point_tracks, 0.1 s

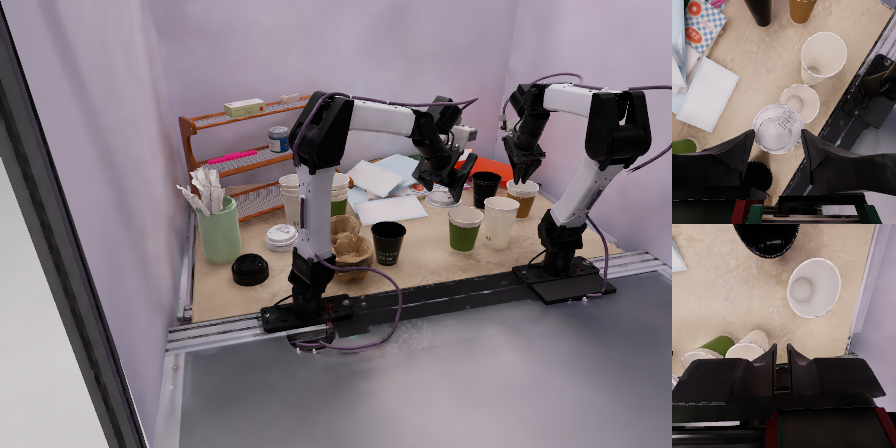R 497 -125 1258, 1 61 79, 99 -11 8, 14. L 272 -85 1163, 50 40 76, 68 36 -64, 73. Camera 675, -1 -87 -49
0: (533.8, 145.0, 1.163)
1: (513.1, 178.8, 1.256)
2: (525.3, 177.5, 1.259)
10: (427.5, 166.2, 1.072)
11: (460.3, 195.9, 1.134)
12: (429.4, 184.4, 1.193)

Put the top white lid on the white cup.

0: (548.7, 141.5, 1.198)
1: (529.5, 175.8, 1.289)
2: (542.0, 175.1, 1.289)
10: (456.4, 156.6, 1.075)
11: (490.4, 188.5, 1.125)
12: (462.1, 176.0, 1.191)
